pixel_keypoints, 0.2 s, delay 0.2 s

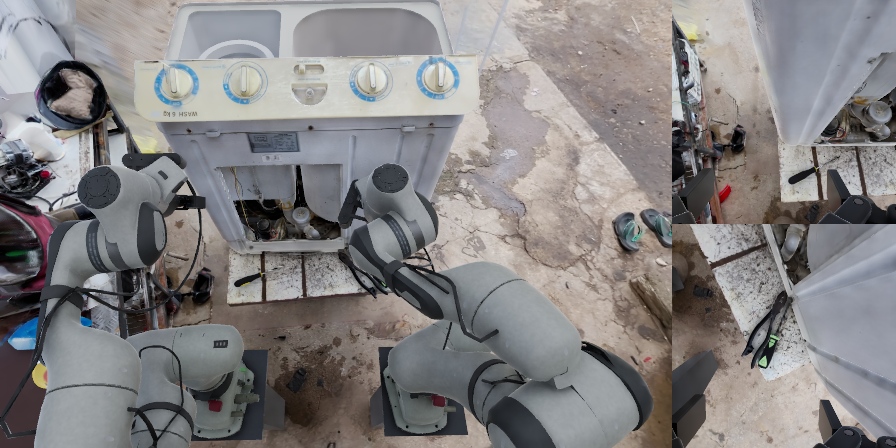R 113 27 1069, 2 32 95, 36 -89 29, 88. L -382 -48 964, -1 2 100, 100 -1 1, 88. Camera 1361, 0 -49 -87

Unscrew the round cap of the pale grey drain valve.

R511498554518546542517494547
